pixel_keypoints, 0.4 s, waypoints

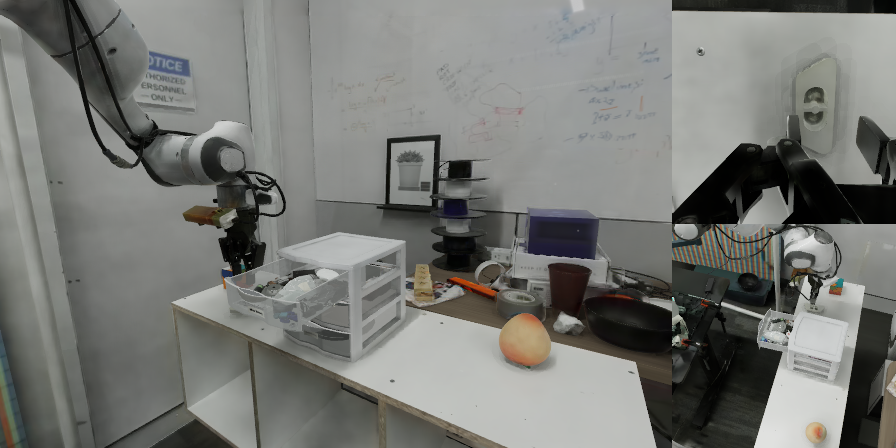R -214 126 770, 2 99 17, -81 -8 59, 45. Camera 335, -3 -98 -18

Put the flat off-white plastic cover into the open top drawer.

R405506505418585508402578503
